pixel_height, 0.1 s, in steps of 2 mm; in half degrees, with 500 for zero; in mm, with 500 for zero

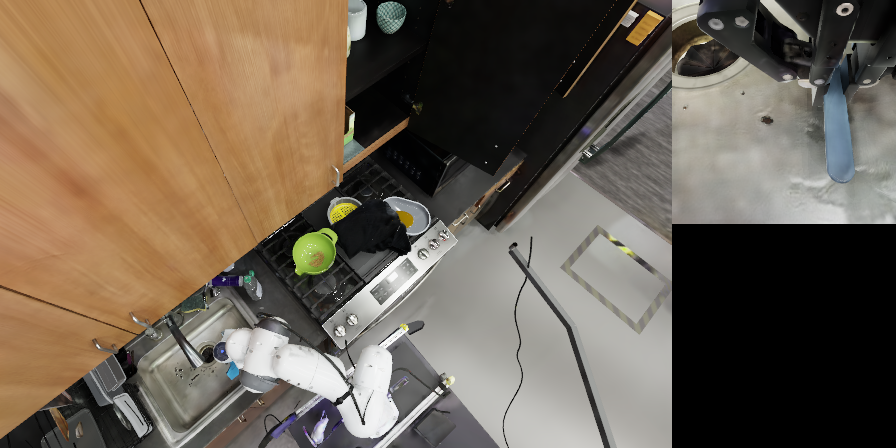R -465 1800 226, -11 98 14, 79 0 62, 14. Camera 1817, 0 90 44, 100 0 0

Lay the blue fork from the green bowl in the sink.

R235350009500500500490
